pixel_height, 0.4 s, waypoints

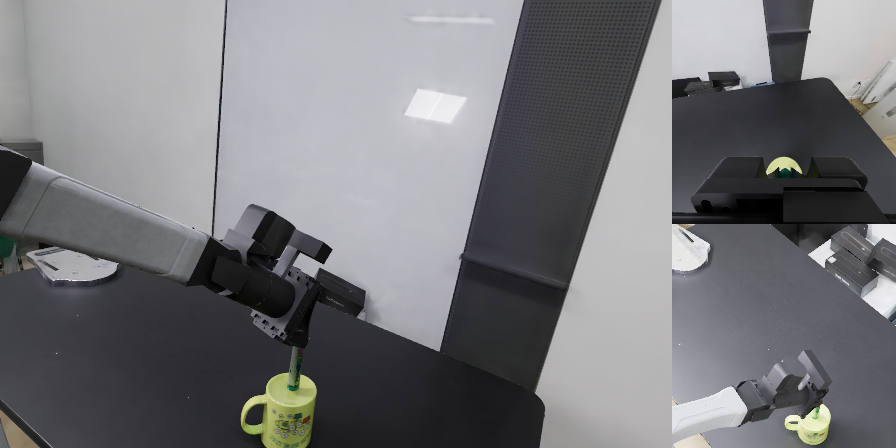R -11 370 580, 57 57 60, 72 0 -69, 14. Camera 559, 4 28 96, 99 -14 0

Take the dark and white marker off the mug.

R284317195501523501486
